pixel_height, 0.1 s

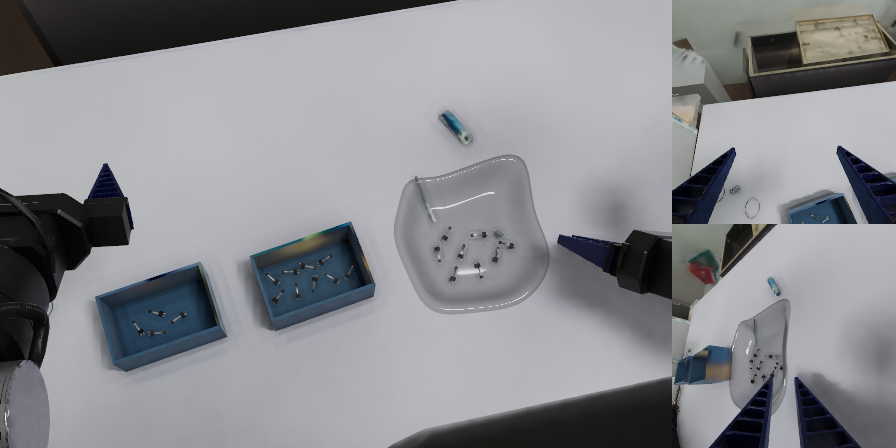R 242 816 246, -66 57 49, 72 67 18, 23. L -245 649 252, -5 59 81, 100 0 6, 103. Camera 872, 0 95 31, 100 0 0

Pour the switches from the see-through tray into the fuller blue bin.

R574240055500500500501
